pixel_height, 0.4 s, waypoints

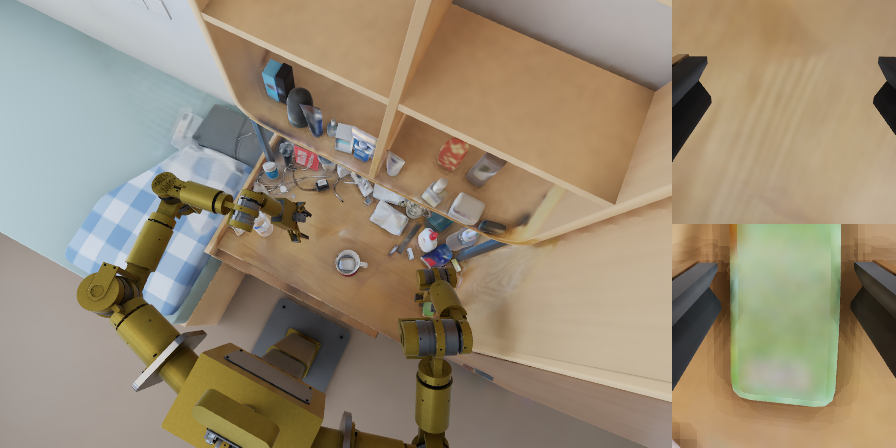R 362 1482 2, 7 98 -20, -98 11 17, 56. L -92 1368 275, 34 94 -3, -11 0 -99, 69. Camera 1500, 1 98 20, 100 -1 0

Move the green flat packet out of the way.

R430304019500500500480 L307227132500500500502
